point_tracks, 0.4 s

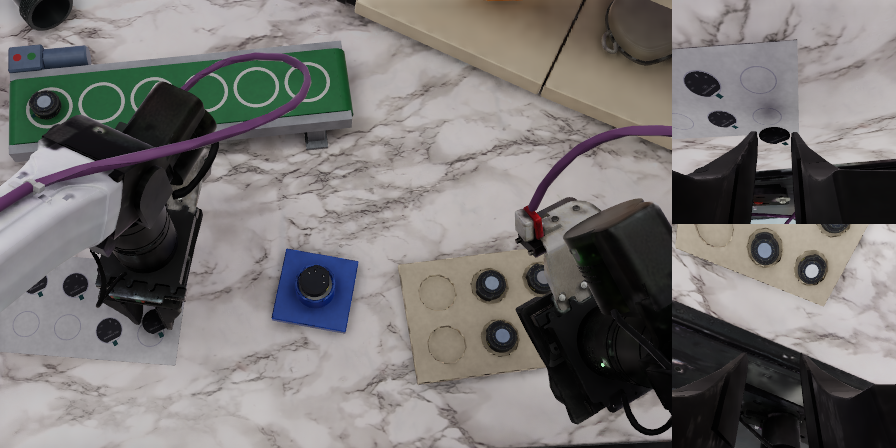R 210 126 742, -17 7 98, 87 -46 18, 43. L -175 83 838, -1 37 93, 99 14 -5, 23. Camera 853, 1 -35 -94
0: (654.7, 386.7, 0.624)
1: (549.6, 388.4, 0.736)
2: (609.9, 352.3, 0.748)
10: (129.2, 269.1, 0.726)
11: (177.1, 312.7, 0.837)
12: (133.4, 306.0, 0.839)

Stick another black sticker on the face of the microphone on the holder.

0: (654.7, 386.4, 0.624)
1: (549.2, 388.4, 0.736)
2: (610.2, 351.9, 0.748)
10: (201.4, 233.2, 0.680)
11: (236.1, 285.2, 0.790)
12: (203.1, 272.8, 0.794)
